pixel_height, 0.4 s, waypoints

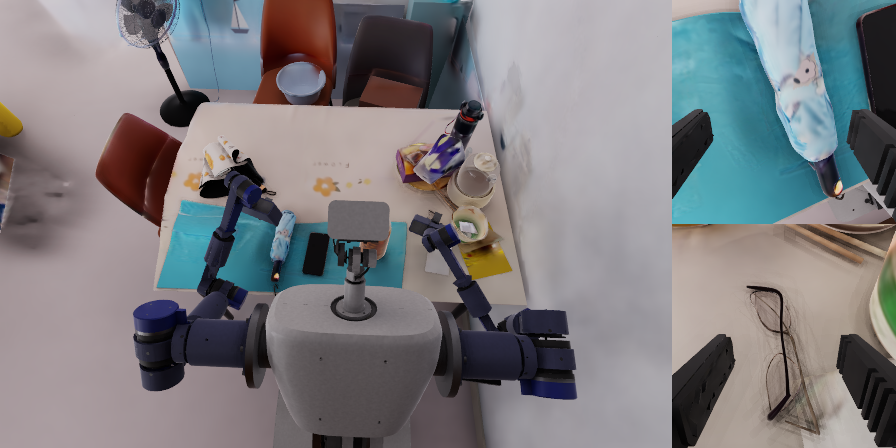R 372 1225 668, 31 70 65, 90 0 -43, 46. L -234 1124 623, 18 98 9, 89 -12 -44, 61. Camera 1286, 0 88 48, 100 0 0

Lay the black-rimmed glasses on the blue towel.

R432226023500500500506 L268220161500500500499
